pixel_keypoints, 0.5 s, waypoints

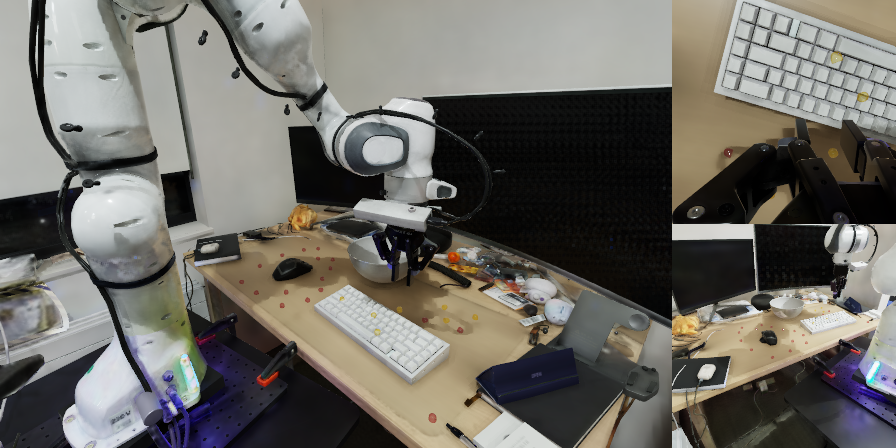R 139 110 710, 1 94 33, -81 -19 55, 31. Camera 503, -4 -94 -34

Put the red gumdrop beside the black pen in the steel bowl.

R601645221614750232579728250
